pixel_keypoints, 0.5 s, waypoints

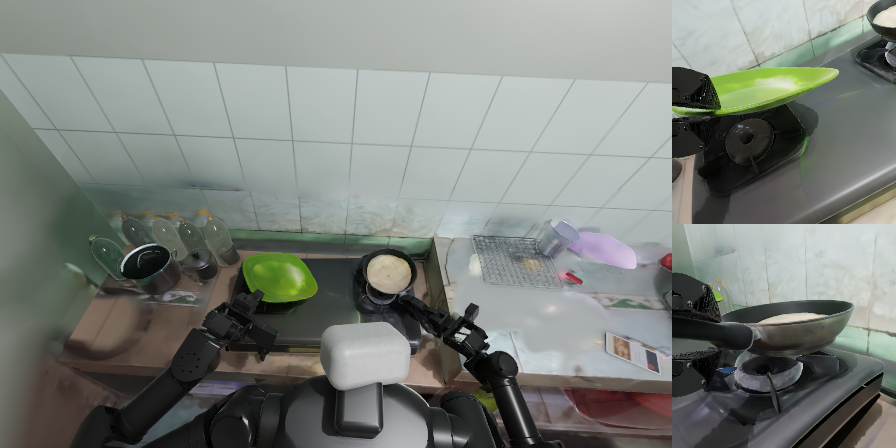R 251 285 1124, -65 -30 70, 18 83 52, 26. L -248 238 1019, 14 -5 99, -47 87 11, 4. Camera 1310, 3 -64 -76

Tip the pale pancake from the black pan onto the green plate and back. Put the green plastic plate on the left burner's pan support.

R595632494567601500567606489 L418615501432605500435600502
